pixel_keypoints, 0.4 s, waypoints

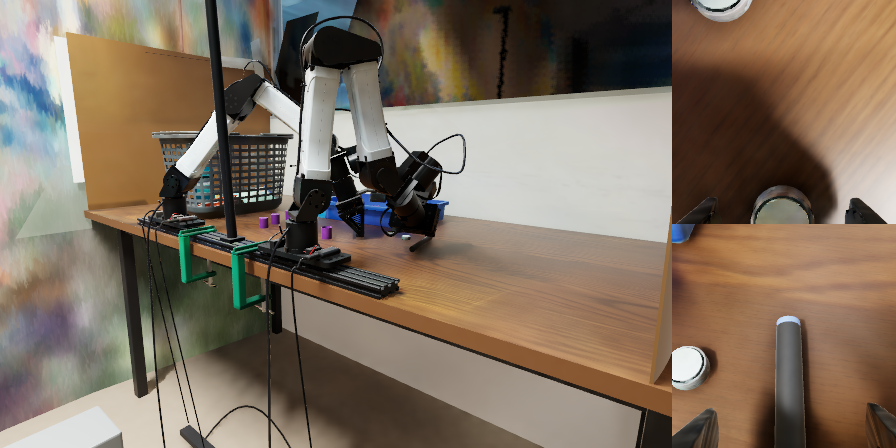R 207 14 956, 42 38 82, 86 11 -49, 53. L 62 13 1055, 36 92 15, -8 19 -98, 44. Camera 242, 0 -98 -20

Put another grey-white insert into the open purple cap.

R572478500570506502601512498 L506447501522513505522506497
